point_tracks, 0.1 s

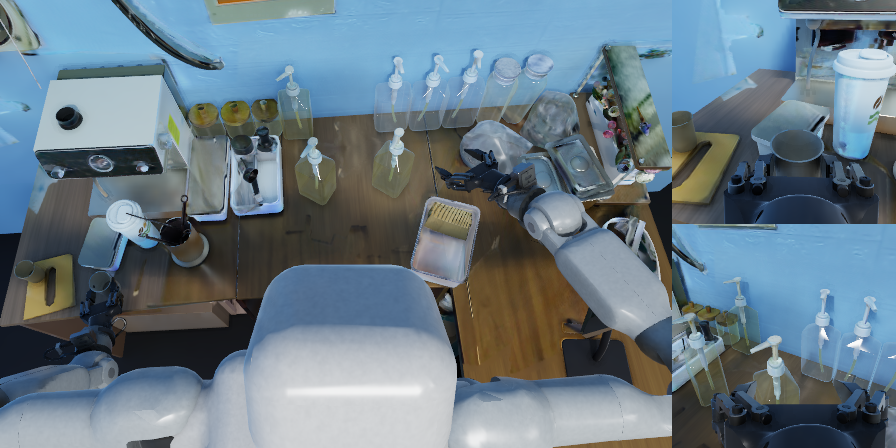R 275 -154 1111, -46 -46 76, 84 -51 21, 89. L -610 157 1226, -30 -61 73, 94 -33 12, 51. Camera 1276, -2 -40 -91
0: (487.2, 178.6, 1.020)
1: (433.2, 170.4, 1.100)
2: (469.2, 148.5, 1.123)
10: (100.8, 318.4, 1.138)
11: (117.2, 279.2, 1.231)
12: (90.3, 288.4, 1.222)

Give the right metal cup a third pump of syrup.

0: (487.2, 178.6, 1.021)
1: (433.2, 170.4, 1.100)
2: (469.3, 148.4, 1.123)
10: (82.0, 317.3, 1.152)
11: (86.3, 281.9, 1.238)
12: (75.5, 286.7, 1.233)
